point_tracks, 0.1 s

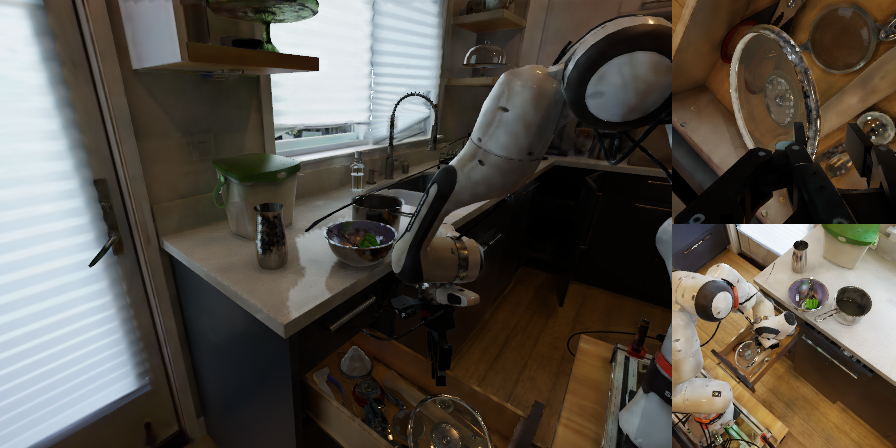R 234 349 740, 0 100 -7, 6 7 100, 35. Camera 417, 0 -93 -36
0: (437.6, 323.4, 0.749)
1: (442.0, 382.2, 0.712)
2: (435.8, 372.5, 0.767)

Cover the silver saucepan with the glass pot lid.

0: (443.2, 334.3, 0.737)
1: (446.6, 394.4, 0.703)
2: (439.7, 383.0, 0.759)
